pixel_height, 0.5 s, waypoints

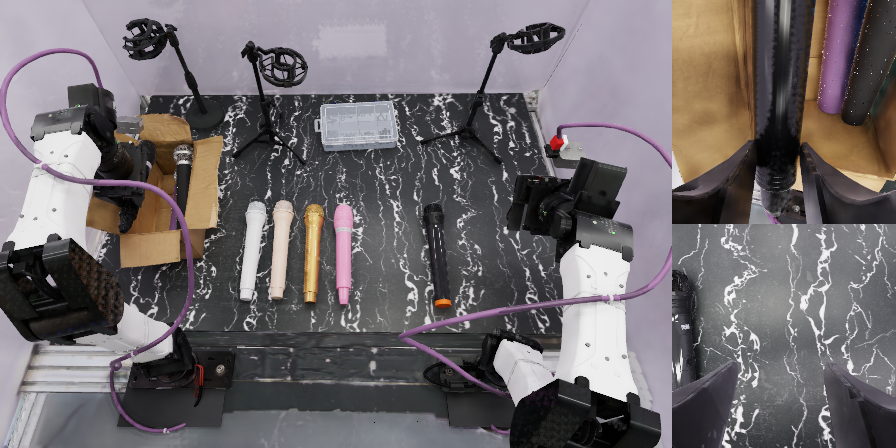R 356 658 389, 7 68 73, 100 1 -10, 61. L -420 652 427, -23 93 28, 97 21 10, 32. Camera 834, -1 87 49, 100 2 0

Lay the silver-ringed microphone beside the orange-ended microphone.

R528214176500500500501 L122184207521501504468
